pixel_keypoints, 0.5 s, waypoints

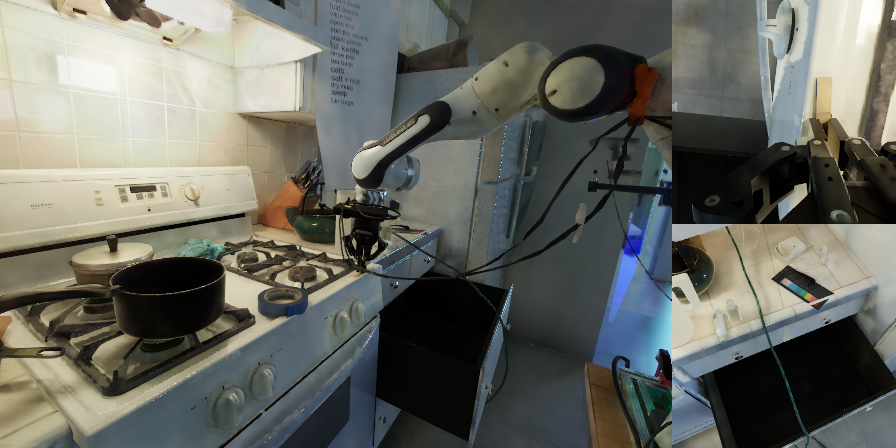R 71 123 909, -11 99 11, -89 -15 43, 10. Camera 328, 5 -98 -21

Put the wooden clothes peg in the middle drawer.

R533490500532555502525553498
